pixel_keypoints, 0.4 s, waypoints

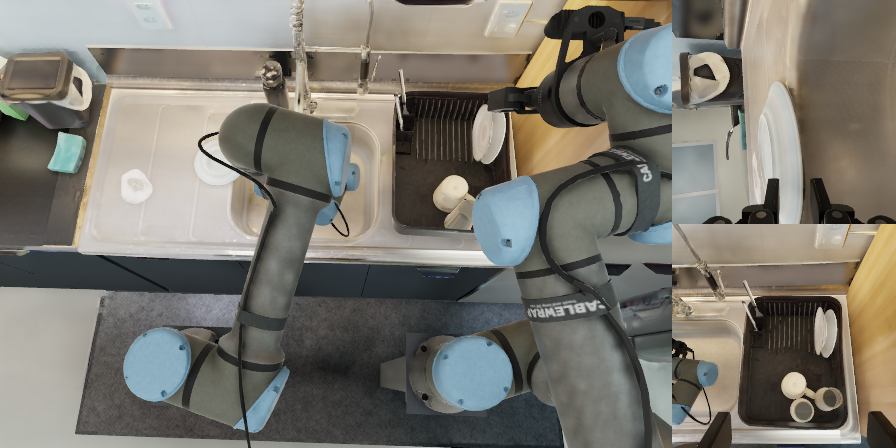R 288 -176 694, 1 -16 99, 100 3 0, 88. L -248 -161 1309, -94 -13 33, 26 36 90, 23. Camera 1204, -1 -31 -95

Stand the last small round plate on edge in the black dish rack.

L445420506411420508404408502
